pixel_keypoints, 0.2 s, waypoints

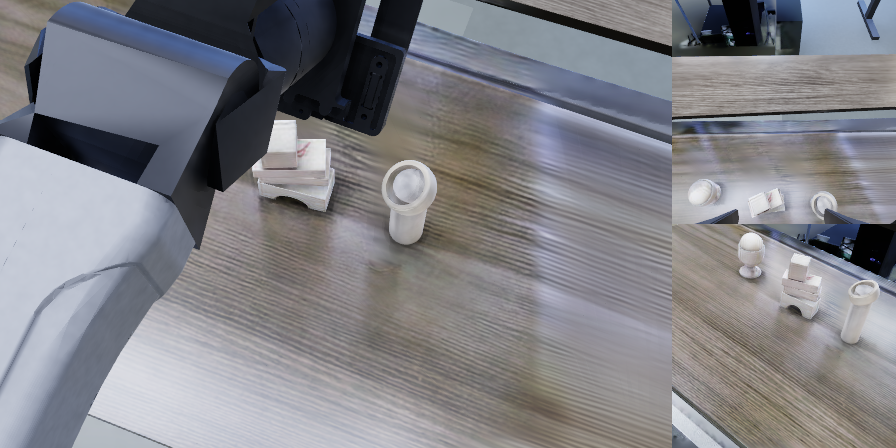R -14 -102 565, 27 -40 87, 93 35 -13, 74. Camera 741, 0 -37 -93

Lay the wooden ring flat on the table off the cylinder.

R409483665459409650570474606
